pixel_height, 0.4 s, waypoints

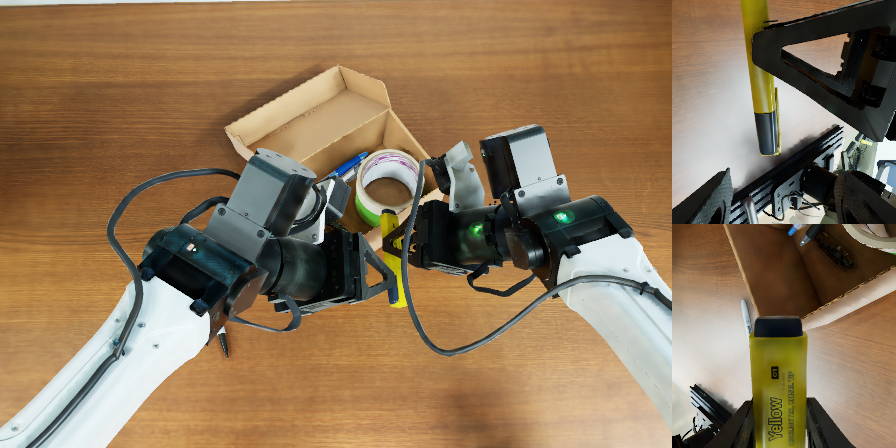R 81 750 259, -70 70 14, 71 70 4, 24. L 43 708 203, 72 69 7, 69 -72 1, 48. Camera 916, 1 93 36, 100 -1 0

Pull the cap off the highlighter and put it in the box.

R399246167500500500476 L381297174494500504500
